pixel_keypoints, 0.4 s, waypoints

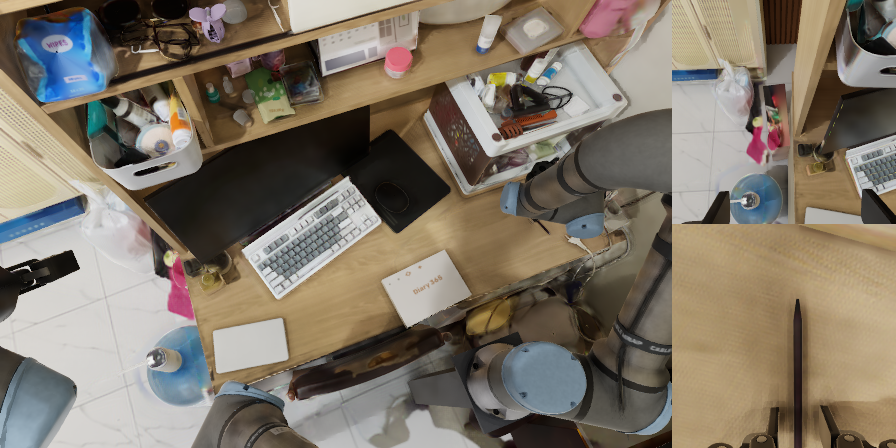R 581 -23 1285, 0 36 93, 82 -54 21, 31. L -406 64 600, -16 -10 98, 94 -33 12, 87. Camera 1202, 0 -37 -93

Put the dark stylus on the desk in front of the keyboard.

R718463500694494501704482499
